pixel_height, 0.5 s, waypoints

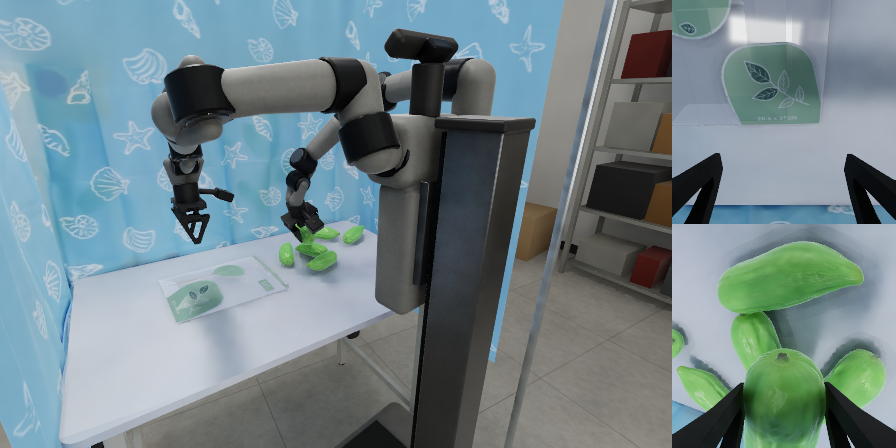R -95 418 1041, 20 93 31, -78 34 -52, 48. L -361 329 823, 1 100 0, 55 -1 -84, 78. Camera 530, 0 34 94, 100 0 0

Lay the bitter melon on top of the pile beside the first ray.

R324230114501572500457 L194235201499500500501
